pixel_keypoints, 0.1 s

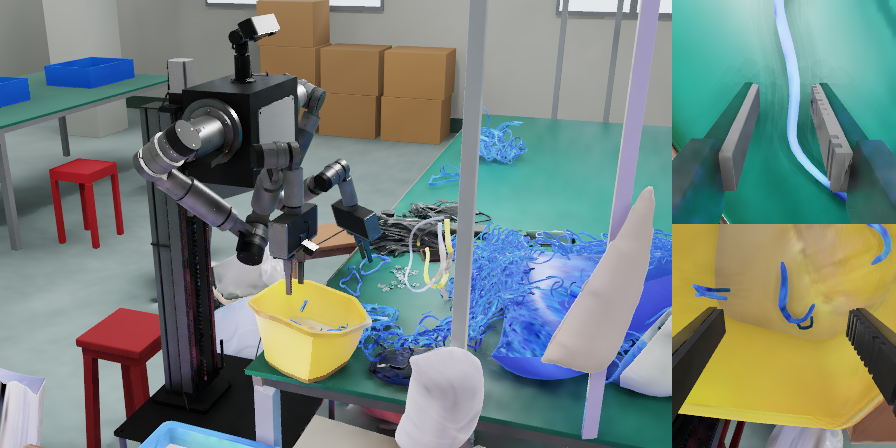R -94 137 1688, -1 94 34, -39 31 -87, 55. L 91 98 2203, 25 83 50, 60 28 -75, 25. Camera 869, 0 -94 -34

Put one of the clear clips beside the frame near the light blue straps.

R459516500 L521494498536548496526540500
